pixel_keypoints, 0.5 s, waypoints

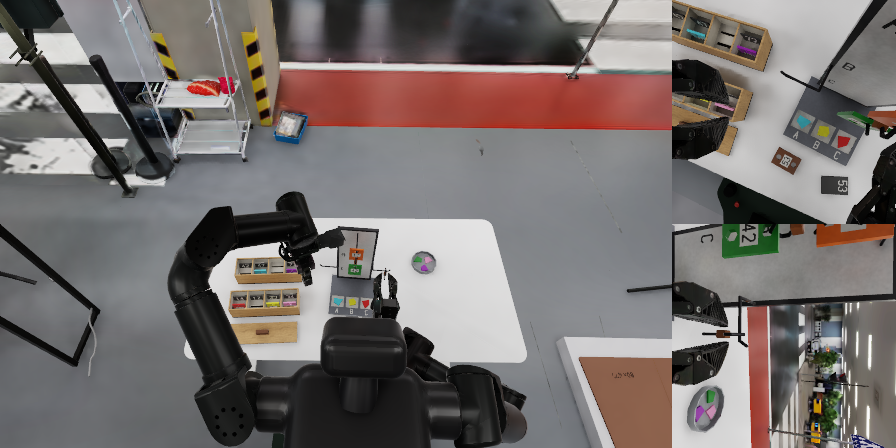R 170 180 1304, 9 -72 69, 100 7 -5, 19. L -99 179 1218, 0 57 82, 36 77 -53, 17. Camera 1324, 0 -57 -82

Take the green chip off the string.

R546634480534586482557589481 L467555500473591498468573502
